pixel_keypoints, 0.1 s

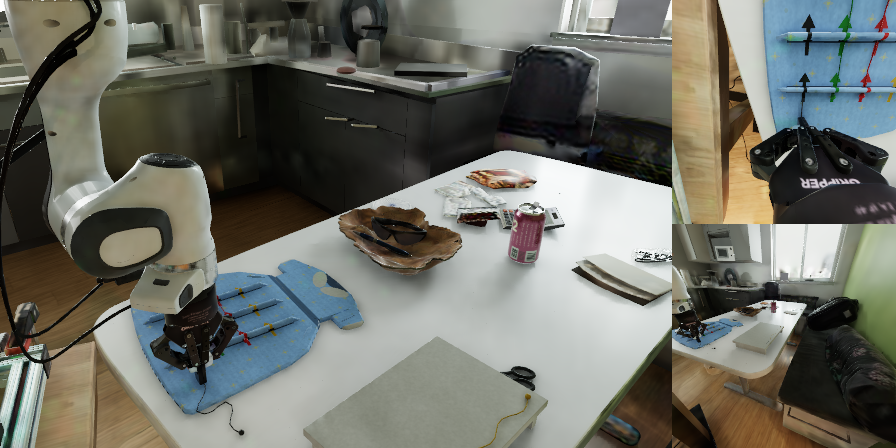R -207 231 789, 0 90 43, 85 -22 47, 1. Camera 572, 0 -90 -44

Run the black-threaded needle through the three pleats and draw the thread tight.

R356625501360724503371719500
